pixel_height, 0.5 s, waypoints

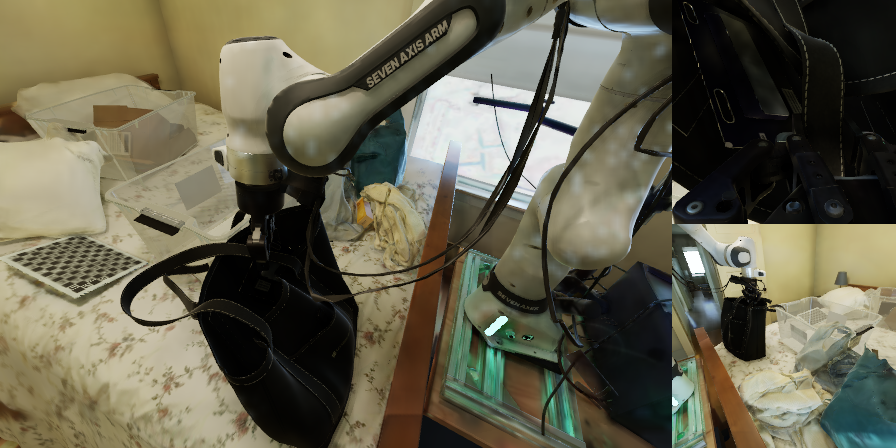R -112 385 369, -3 99 -10, 6 -9 -99, 29. Camera 669, 4 62 78, 100 -6 0

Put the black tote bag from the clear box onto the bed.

R265260282500499497471
